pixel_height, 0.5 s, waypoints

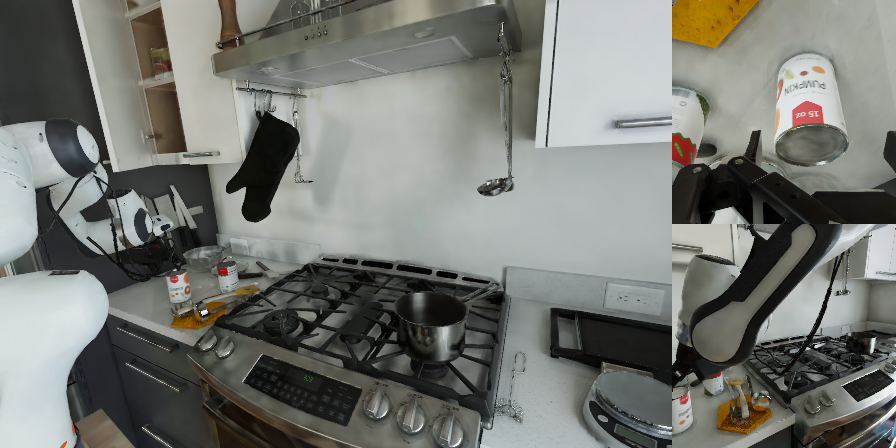R -639 401 1108, 0 88 47, -100 0 0, 89. Camera 546, -2 24 97, 100 7 0

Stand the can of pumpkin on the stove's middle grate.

R171265149500491500500
